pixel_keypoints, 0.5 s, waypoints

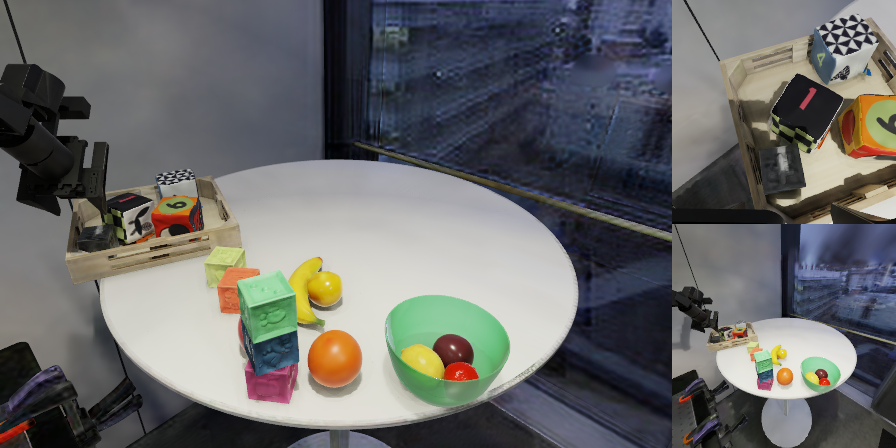R -436 -24 731, -7 31 95, 100 -3 9, 74. Camera 455, 0 -88 -48

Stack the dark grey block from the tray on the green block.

R219453515219498500278489519
